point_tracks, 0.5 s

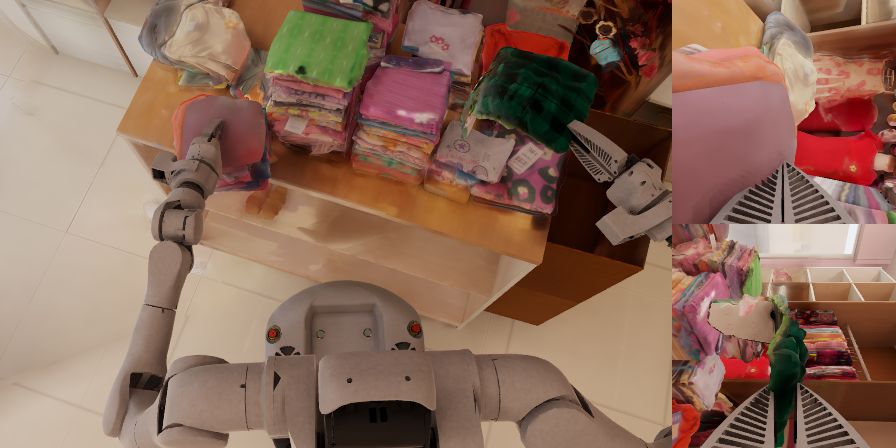R 430 -166 1043, -60 -74 30, -2 -36 -93, 18. L -269 -231 1322, 9 -70 71, 5 -71 -70, 0. Camera 1365, 0 -34 -94
0: (623.8, 179.7, 1.008)
1: (570.2, 137.2, 1.061)
2: (577.9, 126.6, 1.026)
10: (205.3, 155.3, 1.237)
11: (218.2, 119.6, 1.315)
12: (219.0, 126.8, 1.329)

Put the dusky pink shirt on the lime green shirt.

0: (624.0, 179.5, 1.008)
1: (572.0, 134.7, 1.053)
2: (576.1, 129.0, 1.034)
10: (219.1, 166.4, 1.229)
11: (231.1, 129.8, 1.307)
12: (231.8, 137.1, 1.321)
